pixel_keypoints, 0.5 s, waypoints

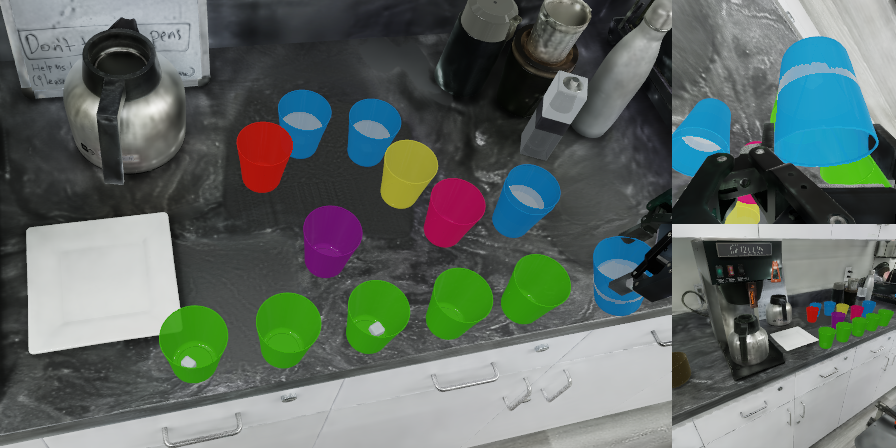R 345 47 841, -40 41 82, -37 75 -55, 70. Camera 854, 15 -53 -83

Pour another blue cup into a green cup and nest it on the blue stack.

R822505539772557523765604551
